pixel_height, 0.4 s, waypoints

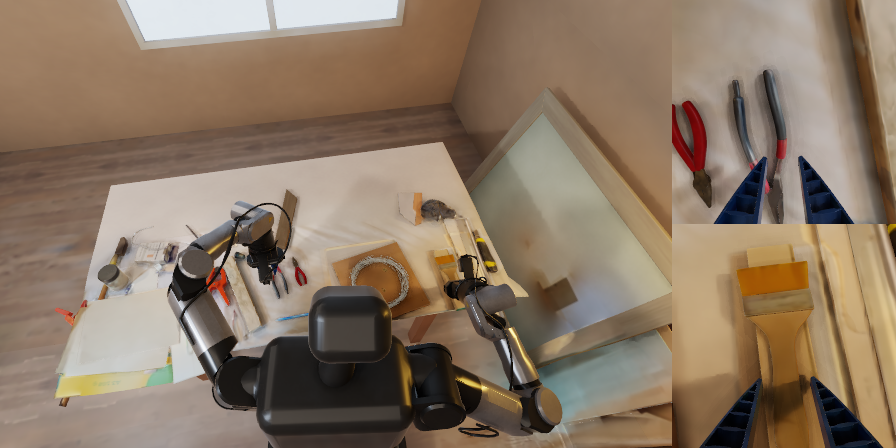R 401 1141 520, 0 82 57, 100 -4 7, 40. L -252 1116 562, 5 98 -20, -97 0 -23, 25. Camera 1177, -1 82 57, 100 2 0

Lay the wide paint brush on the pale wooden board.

R456285035500500500514 L270272061500500500501
